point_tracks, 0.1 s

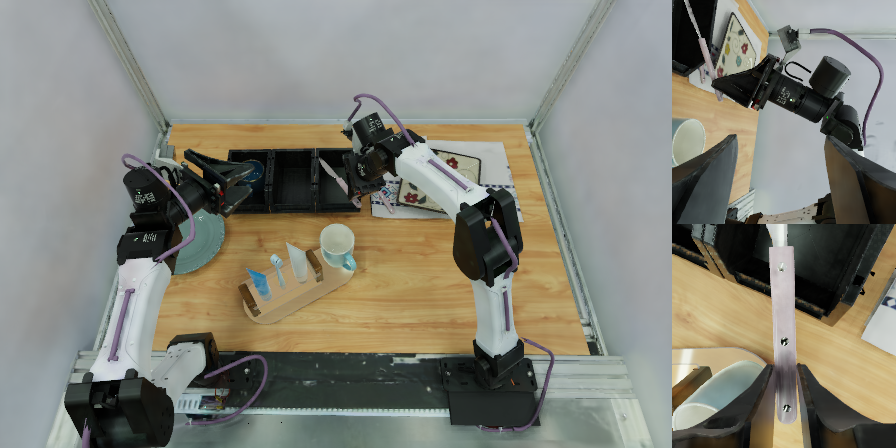R 44 -75 998, -38 16 91, 89 -20 41, 14. L -180 -90 798, 55 -59 59, 23 -58 -78, 61. Camera 952, -1 -50 -86
0: (377.2, 181.1, 0.889)
1: (347.9, 194.7, 0.992)
2: (359.9, 192.3, 1.005)
10: (198.4, 212.9, 0.727)
11: (245.3, 163.5, 0.766)
12: (243.2, 191.2, 0.830)

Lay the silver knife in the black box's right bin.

0: (373.6, 183.9, 0.920)
1: (349.4, 198.3, 1.026)
2: (356.4, 197.0, 1.034)
10: (198.4, 212.9, 0.727)
11: (245.3, 163.4, 0.766)
12: (243.3, 191.4, 0.830)
